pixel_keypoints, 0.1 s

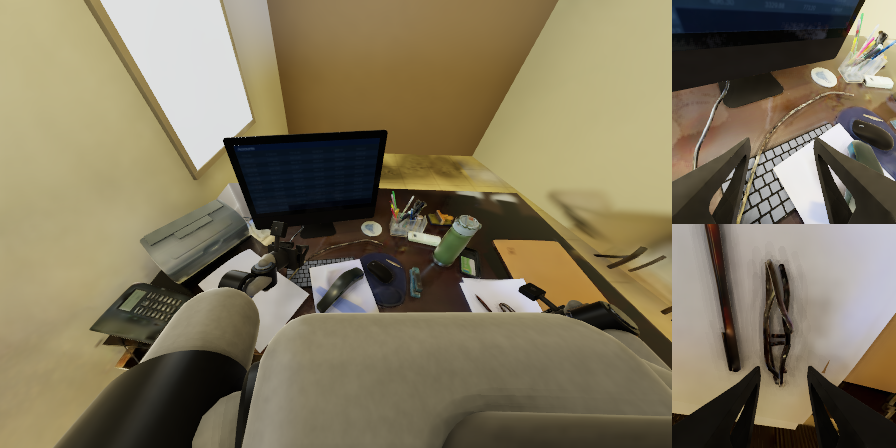R 608 318 574, 6 60 80, 95 -28 15, 43. L -125 77 639, 41 -25 88, 91 12 -39, 57. Base. Camera 678, 1 -70 -72

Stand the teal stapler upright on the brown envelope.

R737632465688653467708640469 L439556500474537497453531503 B500500500
